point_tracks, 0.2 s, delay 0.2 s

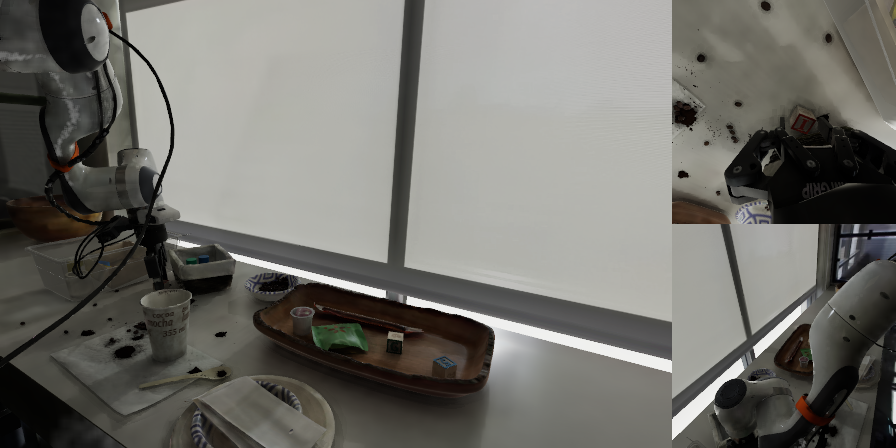R -464 155 984, 7 96 26, -28 -24 93, 57. Camera 419, 3 -97 -23
0: (152.5, 239.2, 0.952)
1: (159.1, 288.0, 0.948)
2: (163.6, 276.9, 1.020)

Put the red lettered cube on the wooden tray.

0: (153.2, 243.1, 0.959)
1: (162.1, 287.1, 0.982)
2: (163.2, 284.1, 1.001)
